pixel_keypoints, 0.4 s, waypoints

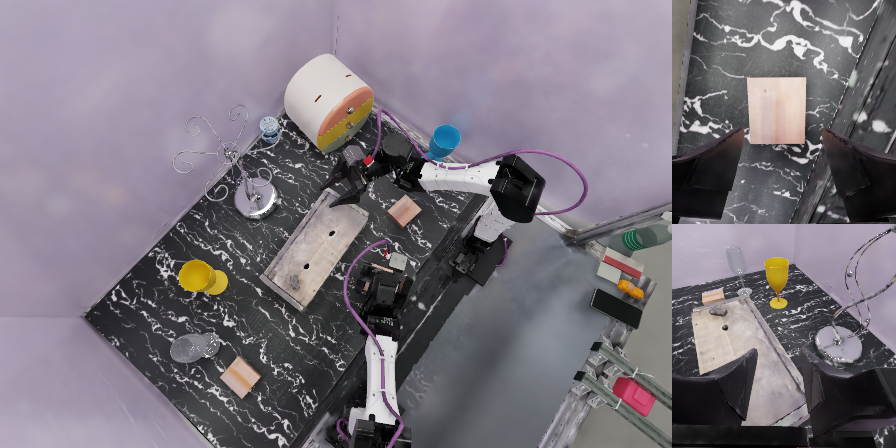R -19 -76 872, -89 43 -14, -45 -86 25, 49. L 130 176 985, 20 -36 91, 95 31 -8, 88. Camera 1056, 1 -28 -96

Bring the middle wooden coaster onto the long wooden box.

R533428500499475499486438501 L537627540559602536522583536
